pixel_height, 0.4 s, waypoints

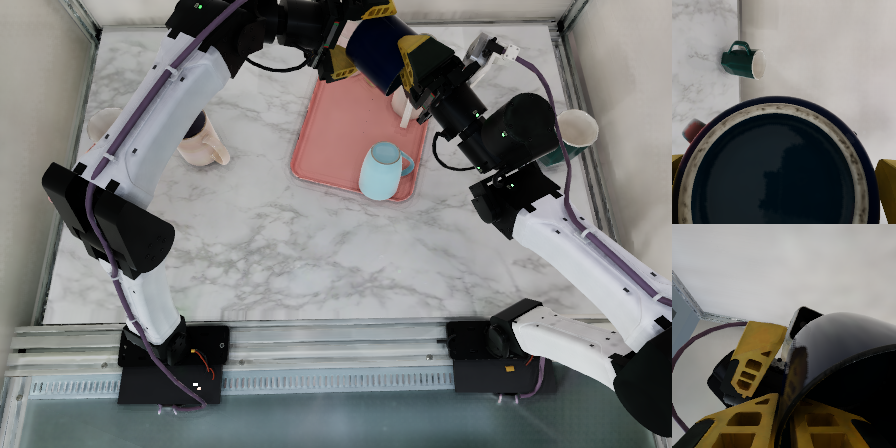R 90 436 391, -62 -21 75, -4 97 24, 5. L 55 465 434, 92 36 16, 35 -93 5, 92. Camera 810, 0 95 32, 100 0 0

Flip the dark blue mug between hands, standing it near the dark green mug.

R423061382500501502495 L369035344499500502501
